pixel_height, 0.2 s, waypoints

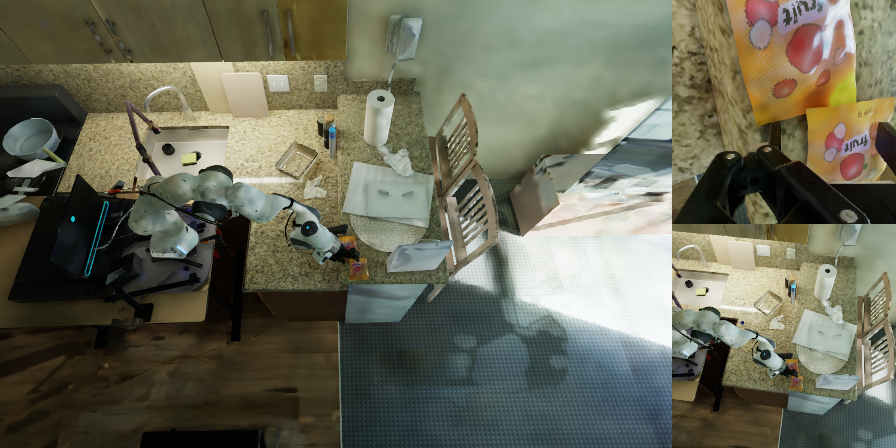R 69 1502 576, 51 86 -4, 86 -51 -5, 72. Camera 1644, 0 89 45, 100 0 0

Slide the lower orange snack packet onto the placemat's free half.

R347255144501515502501
